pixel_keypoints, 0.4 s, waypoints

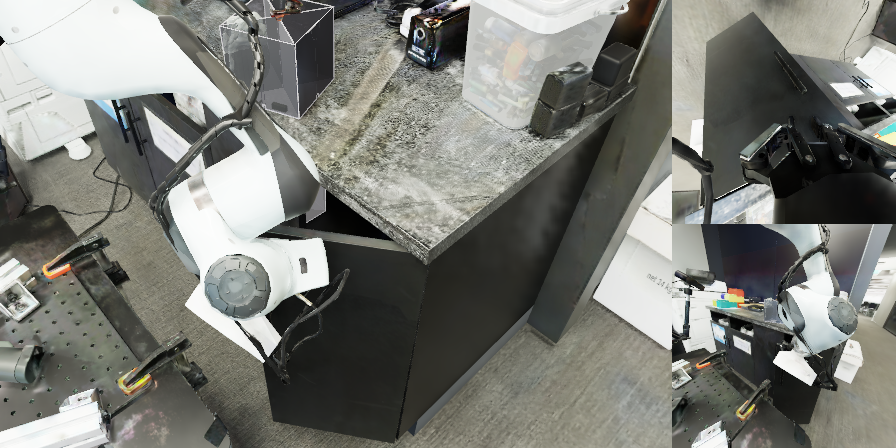R -94 60 943, 2 -1 100, -81 -58 2, 35. Camera 1028, 0 -68 -73

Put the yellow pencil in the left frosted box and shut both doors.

R440527555467531548439500548
